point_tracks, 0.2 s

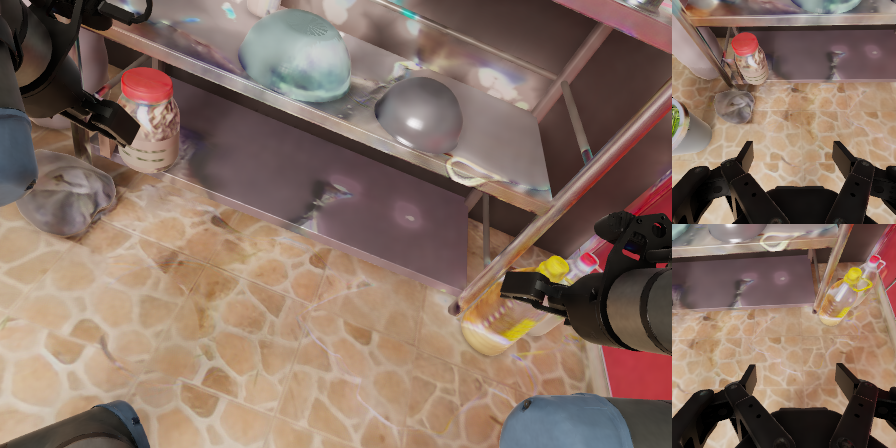R 262 106 581, -13 14 98, 92 39 6, 87. L -304 -121 547, -13 15 98, 92 38 6, 87. Camera 998, 30 -63 -72
0: (601.0, 308.4, 0.463)
1: (499.0, 288.6, 0.577)
2: (571.6, 319.8, 0.584)
10: (39.1, 80.6, 0.429)
11: (131.9, 142.8, 0.550)
12: (48.7, 109.0, 0.544)

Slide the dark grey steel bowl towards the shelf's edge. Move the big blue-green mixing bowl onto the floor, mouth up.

0: (568.2, 282.4, 0.488)
1: (492.3, 254.5, 0.605)
2: (541.8, 275.2, 0.611)
10: (83.1, 84.8, 0.456)
11: (160.9, 120.7, 0.578)
12: (105.0, 97.1, 0.574)
